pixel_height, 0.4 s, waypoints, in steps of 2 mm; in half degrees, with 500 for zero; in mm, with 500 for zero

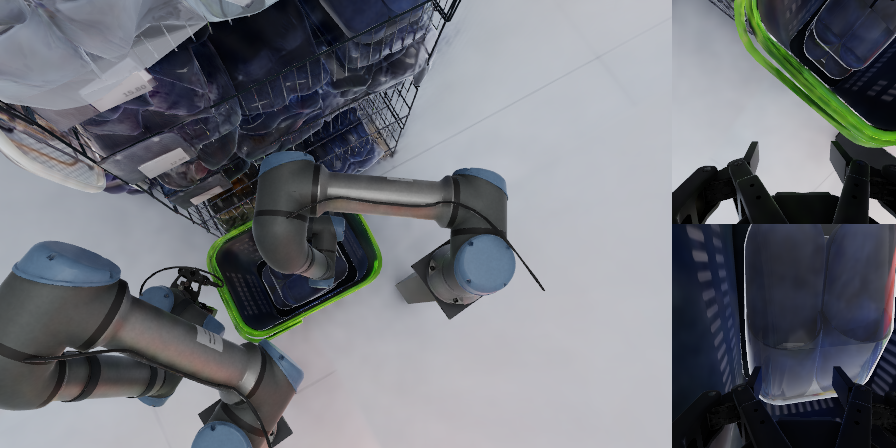R -149 1503 189, -7 97 -25, 47 -19 -86, 72. L -399 1242 12, 0 100 -1, 93 0 -37, 72. Camera 1729, 0 98 20, 100 0 0

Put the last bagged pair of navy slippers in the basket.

R291252178500500500516 L199305243500500500501
